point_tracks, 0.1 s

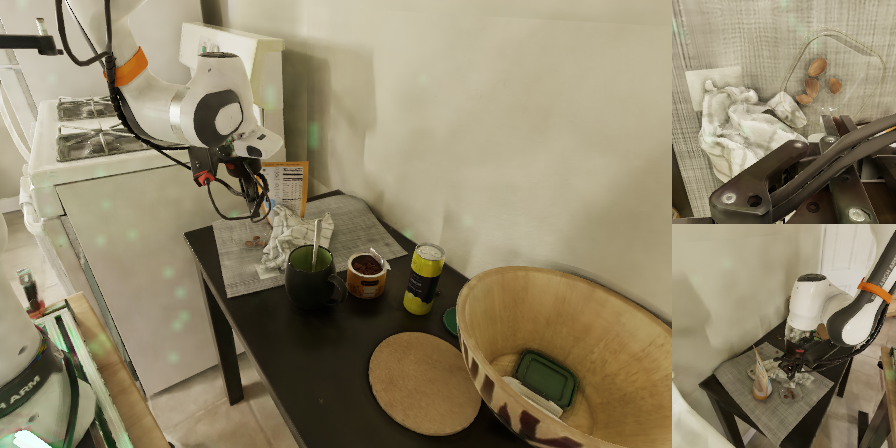R -193 -30 809, 2 76 65, -38 -60 71, 10. Camera 519, 5 -84 -53
0: (244.6, 167.6, 0.731)
1: (255.7, 215.1, 0.799)
2: (253.1, 207.9, 0.819)

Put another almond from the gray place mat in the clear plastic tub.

0: (245.3, 179.0, 0.765)
1: (257.3, 220.7, 0.841)
2: (255.0, 215.8, 0.855)
